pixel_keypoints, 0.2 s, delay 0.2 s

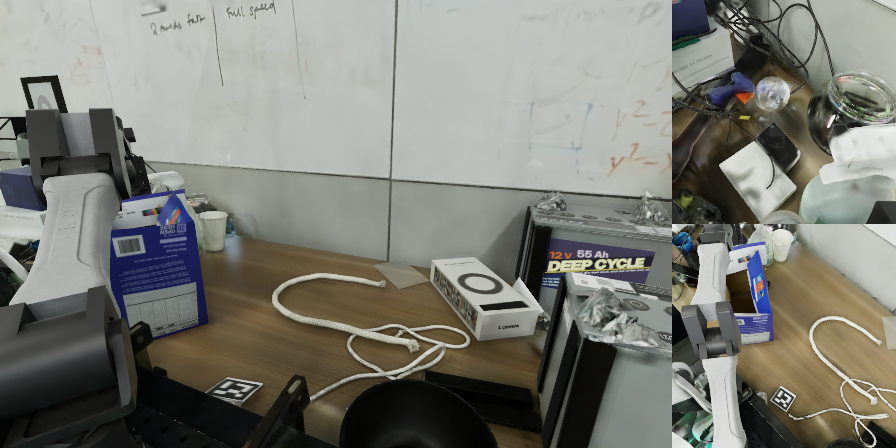R -517 -55 845, -35 22 91, 88 -24 40, 46. Camera 419, -2 -94 -34

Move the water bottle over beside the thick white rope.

R292447502298471513306469491
